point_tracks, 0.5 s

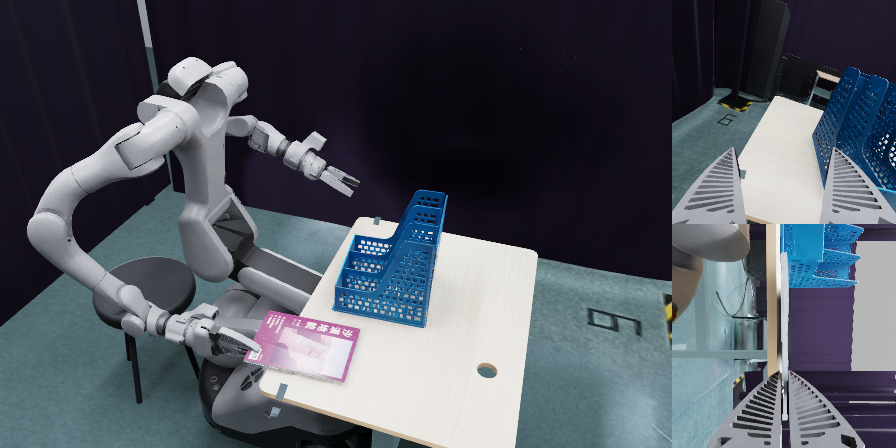R -207 320 1461, 95 20 -25, 3 -82 -57, 6. L 54 -115 1833, 87 50 -2, -19 29 -94, 119. Camera 1102, 0 -83 -56
0: (212.4, 337.8, 1.490)
1: (254.8, 353.1, 1.468)
2: (254.3, 346.0, 1.453)
10: (320.4, 169.2, 1.835)
11: (349.2, 193.1, 1.767)
12: (356.4, 183.0, 1.898)

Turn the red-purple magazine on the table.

0: (196.3, 361.8, 1.424)
1: (244.4, 368.8, 1.424)
2: (244.0, 363.2, 1.413)
